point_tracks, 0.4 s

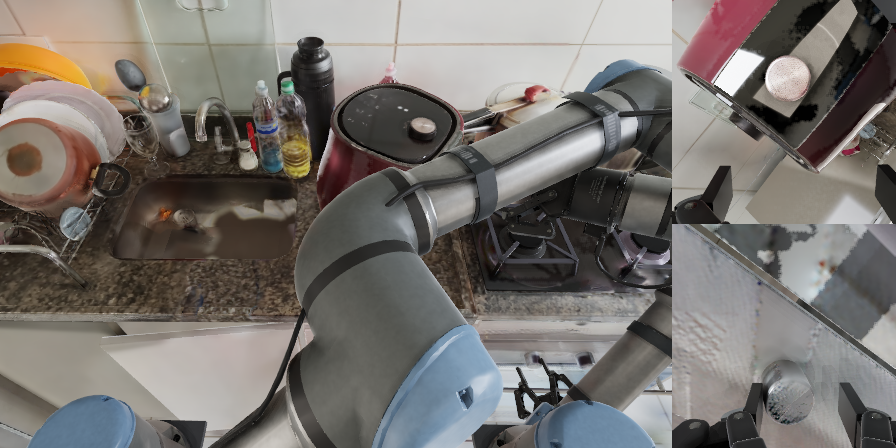R 443 325 933, -19 -77 61, -78 49 38, 50. L 240 -73 631, -79 -25 56, -30 95 1, 88. Camera 751, -1 -64 -77
0: (559.0, 423.8, 0.860)
1: (546.6, 361.7, 0.920)
2: (516.8, 372.9, 0.946)
10: (580.3, 192.9, 0.564)
11: (481.9, 209.9, 0.632)
12: (503.1, 142.9, 0.631)

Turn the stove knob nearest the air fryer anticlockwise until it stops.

0: (560.9, 423.0, 0.859)
1: (546.9, 360.5, 0.914)
2: (519.7, 372.8, 0.951)
10: (580.2, 192.9, 0.564)
11: (481.9, 209.9, 0.632)
12: (503.0, 142.9, 0.631)
